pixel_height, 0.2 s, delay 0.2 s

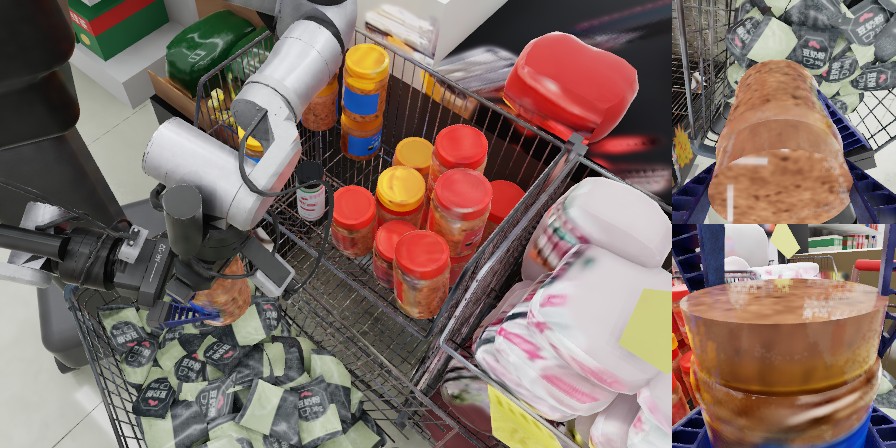R -165 772 375, 99 3 -17, -17 5 -98, 86. L -169 718 372, -16 98 10, -50 1 -86, 87. Camera 1001, 1 84 53, 100 -1 0

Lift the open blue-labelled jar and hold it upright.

R221287227500500500459 L209264305501490499516
